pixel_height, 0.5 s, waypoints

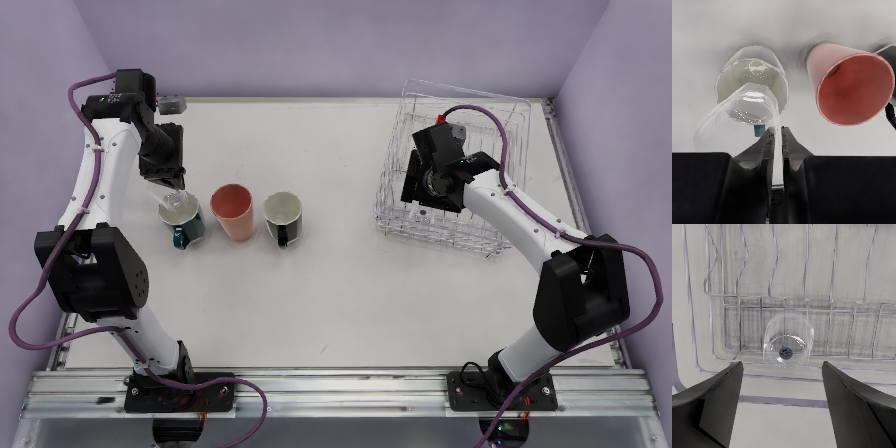R 191 824 521, 5 83 56, 98 7 -20, 65. L -301 768 523, 8 94 33, 100 -8 0, 6. Camera 968, 0 87 49, 100 -1 0

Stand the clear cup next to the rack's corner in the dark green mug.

R426201125494500498499 L186196152500500500494
